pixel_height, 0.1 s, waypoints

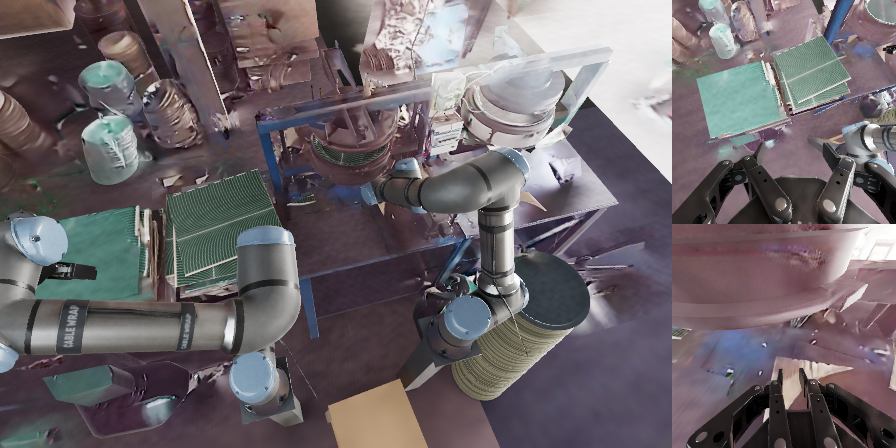R 193 1247 946, -34 67 66, 89 0 45, 28. L -578 746 340, 2 95 31, 100 0 -4, 88. Camera 1261, 0 85 53, 100 0 0

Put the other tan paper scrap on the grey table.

R382191010501500500499 L076275515500500500499
